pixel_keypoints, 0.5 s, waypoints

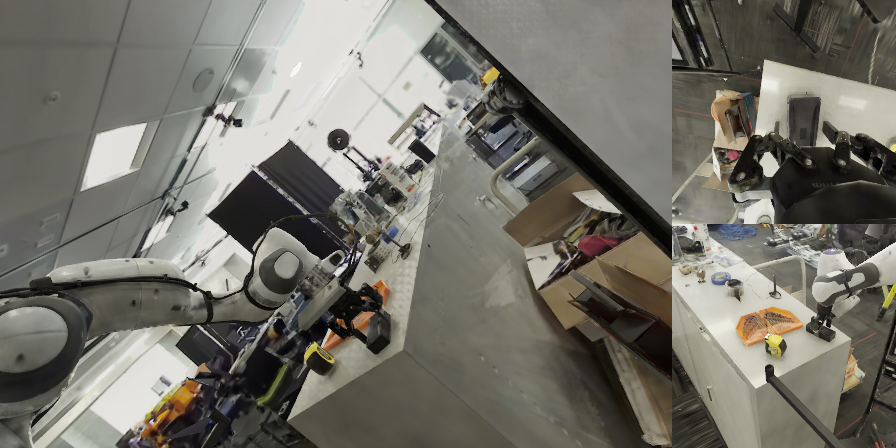R 98 251 807, 76 64 9, -63 70 33, 78. Camera 317, -75 -66 -7

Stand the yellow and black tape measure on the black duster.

R482587496535614494506655497
